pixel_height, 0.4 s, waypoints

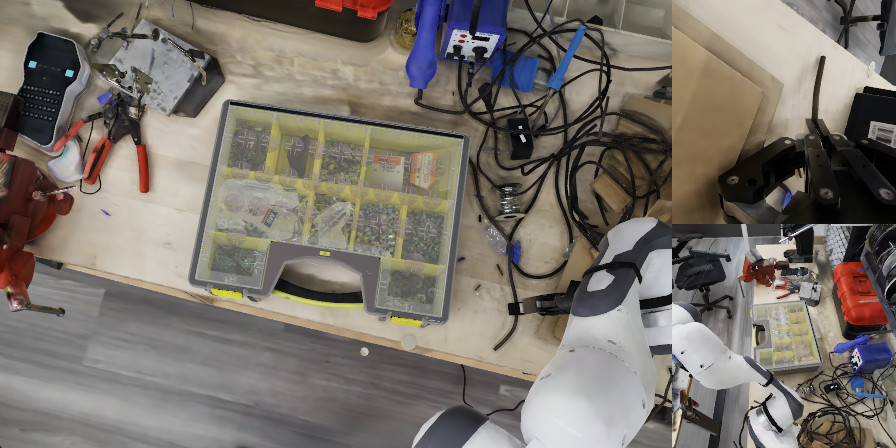R 309 1218 111, -68 73 -3, -73 -68 -7, 6. Camera 1247, 0 98 21, 100 0 0

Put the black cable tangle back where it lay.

R517308036501499487494
